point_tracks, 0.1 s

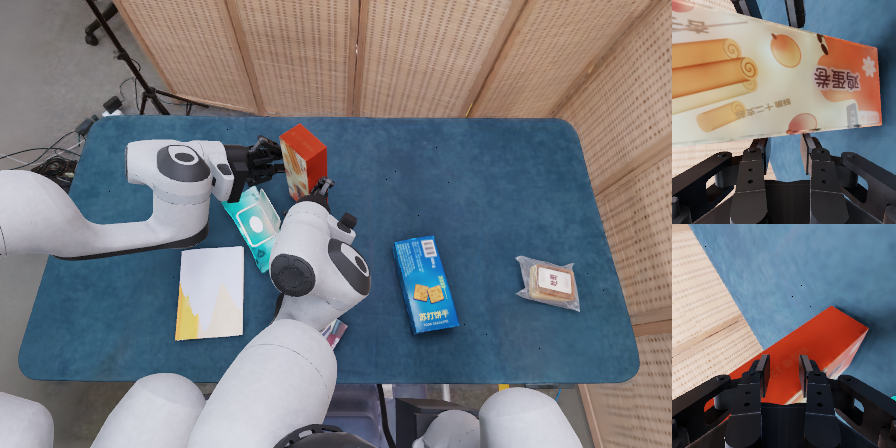R -40 -75 817, 7 -46 88, -50 75 44, 27. L -122 -148 859, 80 -11 60, -39 66 64, 28. Camera 862, 1 -38 -93
0: (311.4, 214.0, 0.711)
1: (323.6, 182.4, 0.807)
2: (313.6, 198.8, 0.827)
10: (236.3, 162.3, 0.788)
11: (281.7, 169.7, 0.875)
12: (287.7, 154.2, 0.844)

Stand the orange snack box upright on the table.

0: (308.4, 215.5, 0.724)
1: (323.3, 182.4, 0.815)
2: (313.7, 198.1, 0.839)
10: (238.0, 167.8, 0.795)
11: (285.8, 171.4, 0.873)
12: (290.2, 156.4, 0.838)
